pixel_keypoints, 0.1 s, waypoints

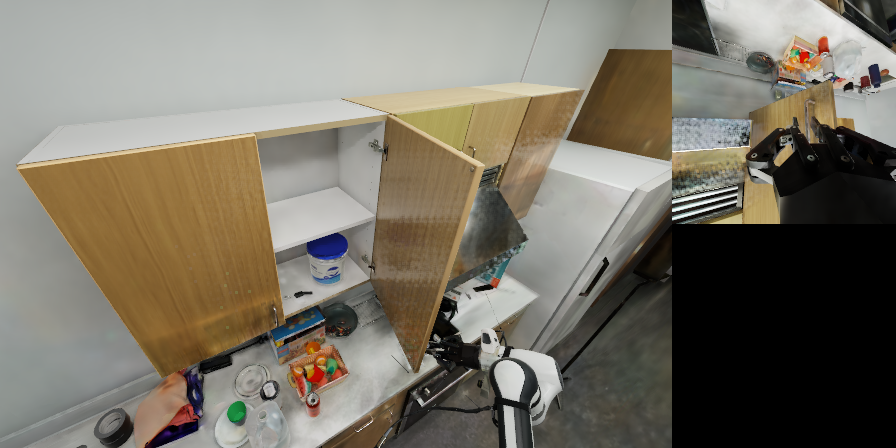R 328 427 931, -70 13 70, -58 46 -67, 28. Camera 1455, 0 -83 -56

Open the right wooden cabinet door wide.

R638700489604677499597703478
